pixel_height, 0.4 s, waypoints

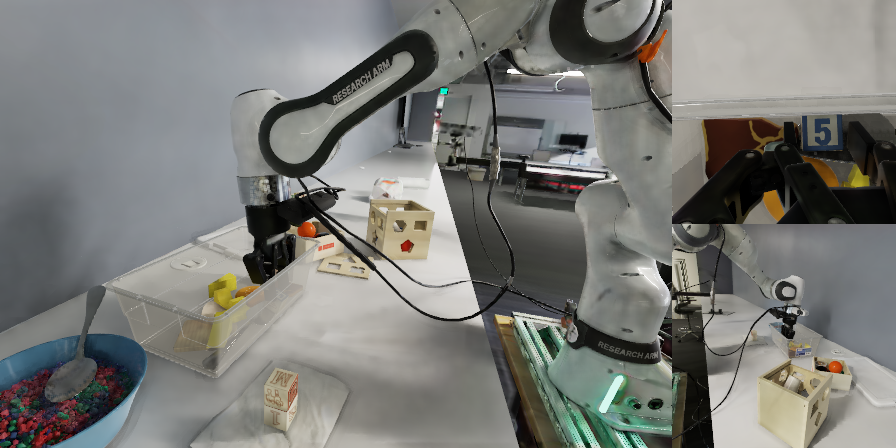R -88 307 549, 14 99 -4, -37 1 -93, 42. Camera 354, 2 30 95, 100 -8 0

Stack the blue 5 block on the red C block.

R276293040500501501499
